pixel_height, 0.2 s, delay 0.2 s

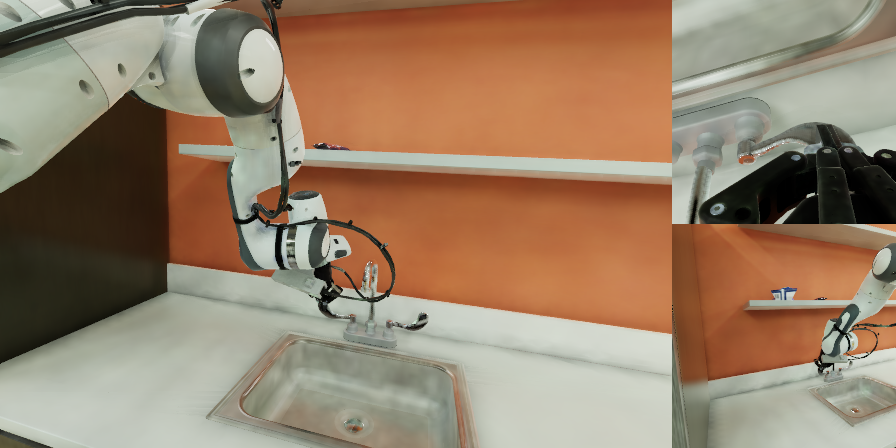R -15 357 860, 16 90 40, -86 -7 50, 0. Camera 454, 1 15 99, 100 -5 0

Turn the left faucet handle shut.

R322306093499502501500
